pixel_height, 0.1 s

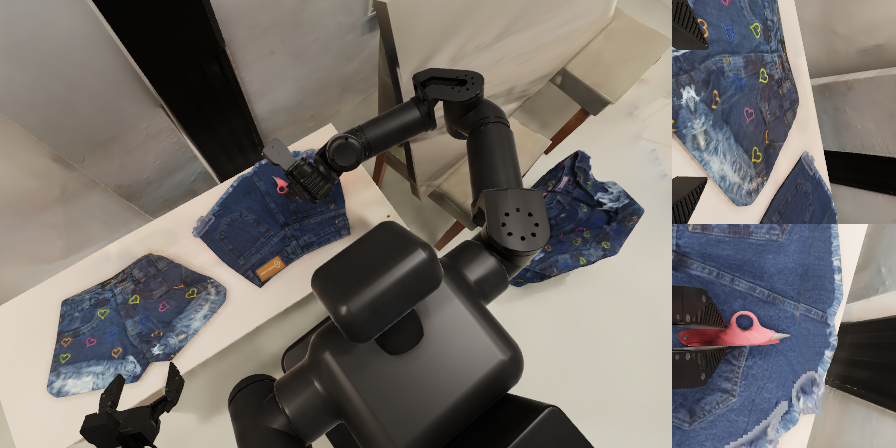R -118 984 425, -29 93 24, 64 0 77, 17. L -428 919 -34, -19 59 78, 97 2 22, 108. Camera 1038, 0 95 32, 100 0 0

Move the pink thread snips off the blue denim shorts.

R294190057500500501492
